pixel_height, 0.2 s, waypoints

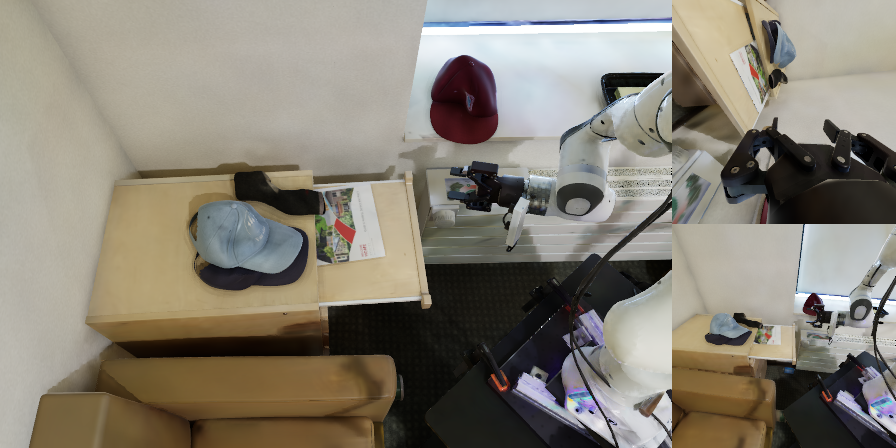R 272 1061 654, -95 17 27, -12 -97 19, 81. Camera 1196, 0 89 46, 100 0 0

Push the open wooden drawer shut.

R436191107513493510507
